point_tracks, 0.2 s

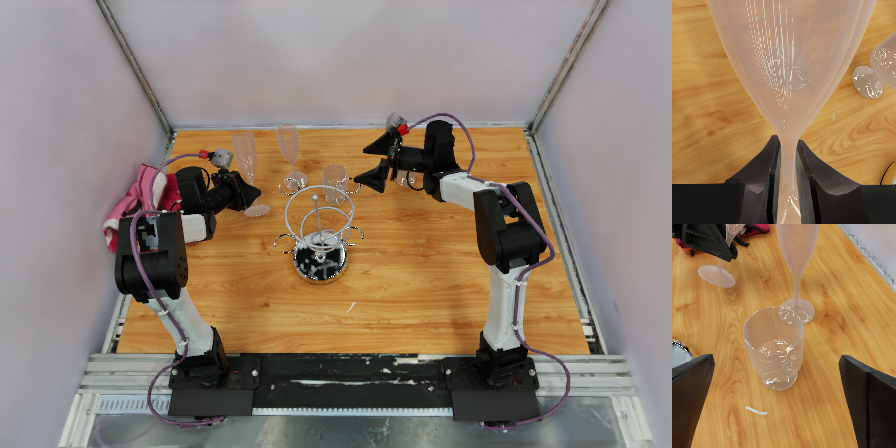R 69 -152 1018, -96 -17 21, 26 -82 52, 93. L -215 -90 1077, 55 -51 65, 82 20 -54, 9. Camera 968, -2 -51 -86
0: (411.8, 169.9, 0.993)
1: (358.6, 180.5, 0.989)
2: (368.5, 147.1, 1.048)
10: (221.1, 212.3, 0.998)
11: (258.6, 190.7, 1.069)
12: (250.7, 189.0, 1.085)

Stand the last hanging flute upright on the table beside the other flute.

0: (411.9, 169.9, 0.993)
1: (358.6, 180.5, 0.989)
2: (368.6, 147.0, 1.048)
10: (224.6, 196.2, 1.021)
11: (254.0, 167.0, 1.085)
12: (247.9, 165.5, 1.092)
